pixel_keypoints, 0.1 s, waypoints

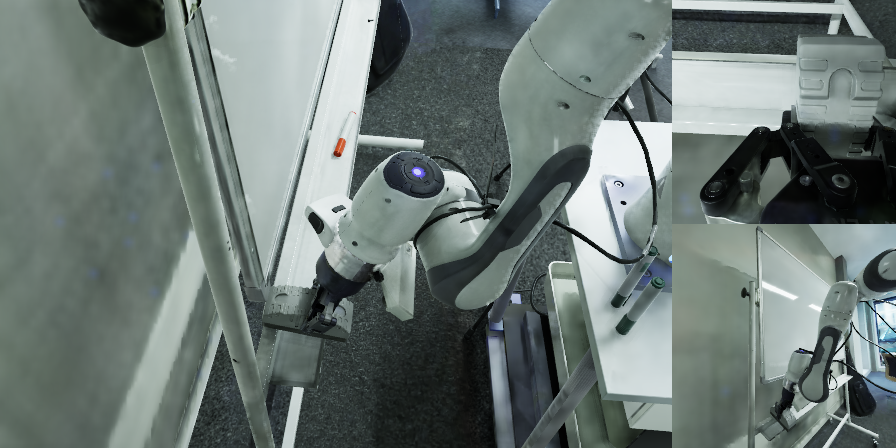R -39 137 911, -38 57 73, -11 76 -64, 53. Camera 846, 0 -65 -76

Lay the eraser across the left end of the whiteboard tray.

R507571499478615485475643513
